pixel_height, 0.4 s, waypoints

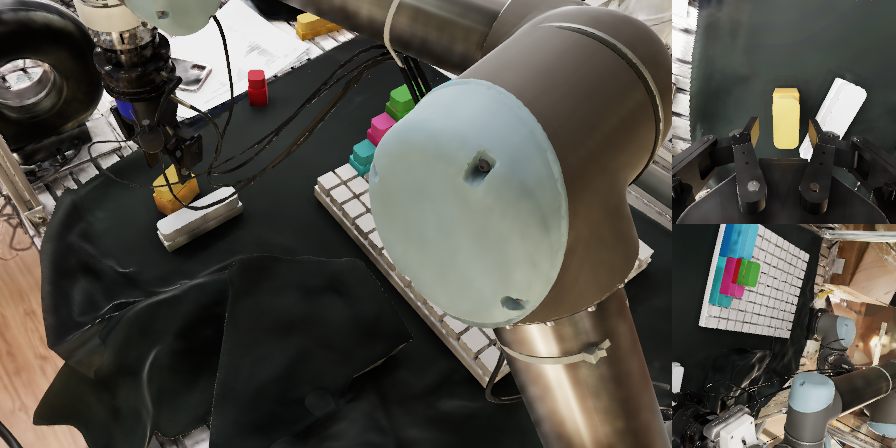R -234 642 580, 0 100 0, 86 0 -51, 56. Camera 716, 1 80 60, 100 -2 0

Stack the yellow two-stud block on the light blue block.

R175187033499500499499
